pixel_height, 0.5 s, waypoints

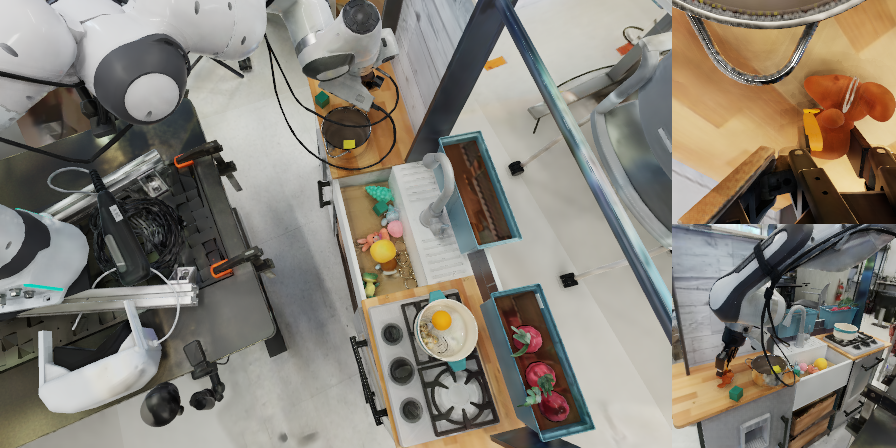R 60 848 690, 6 95 32, -89 -9 44, 31. Camera 883, 0 95 32, 100 0 0

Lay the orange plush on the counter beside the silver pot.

R358085035500500500525
